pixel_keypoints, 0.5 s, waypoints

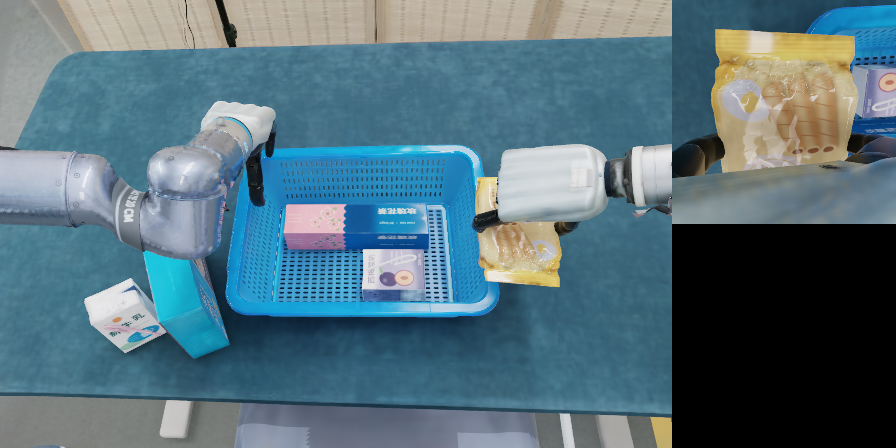R 221 5 637, 5 54 84, -99 -5 9, 70, tips -10 86 127, -21 144 141, -24 80 87, -36 83 68, -53 81 63. L -101 -67 727, 23 61 76, 7 -79 61, 84, tips 5 75 135, 18 148 142, 23 75 89, 35 81 71, 51 82 61. Camera 712, -7 -54 -84

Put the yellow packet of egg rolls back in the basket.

R631385534635480533599479526t500500500i500500500 L347292510394352517377446499t500493503i499507499
